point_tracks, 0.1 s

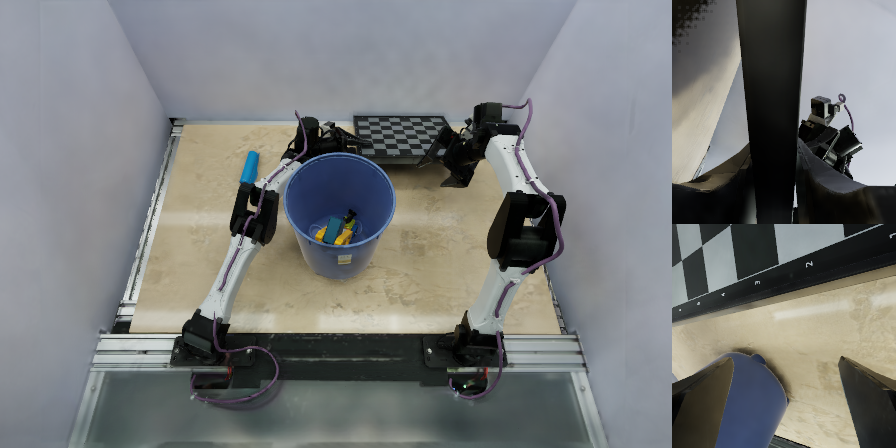R 264 -141 1008, -36 5 93, 79 55 27, 86. L 91 -230 1108, 94 -18 27, 2 -81 -59, 23. Camera 958, 1 -48 -88
0: (463.1, 163.2, 0.896)
1: (419.0, 160.7, 0.993)
2: (446.7, 183.7, 1.022)
10: (328.3, 152.3, 1.075)
11: (366.9, 140.3, 1.095)
12: (366.0, 153.8, 1.120)

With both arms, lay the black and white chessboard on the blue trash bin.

0: (483.8, 170.2, 0.916)
1: (435.6, 156.3, 0.986)
2: (448.7, 189.0, 1.031)
10: (328.3, 152.3, 1.075)
11: (366.7, 144.0, 1.102)
12: (366.2, 150.3, 1.114)
